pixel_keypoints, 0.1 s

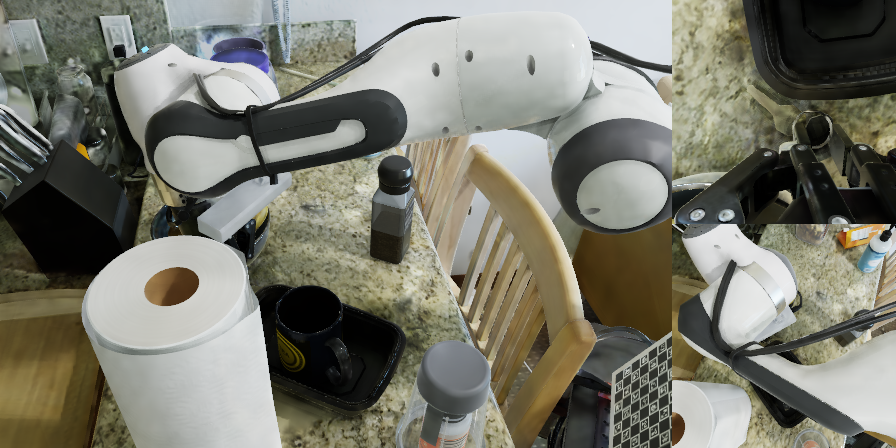R -143 94 817, 21 82 54, -56 55 -62, 23. Camera 628, 0 -77 -63

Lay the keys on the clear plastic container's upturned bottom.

R373494498405592489395605507
